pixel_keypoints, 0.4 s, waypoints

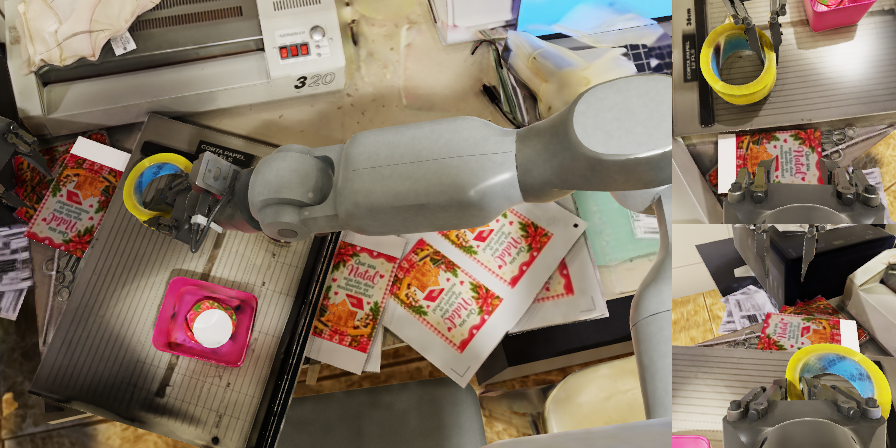R -259 -11 985, -70 9 70, 20 -93 32, 19. L -402 -47 947, 21 41 89, -40 86 -31, 51. Camera 1022, 0 -34 -94

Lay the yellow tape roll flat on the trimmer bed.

R363489519314511520318491514 L147380500188480500215417499
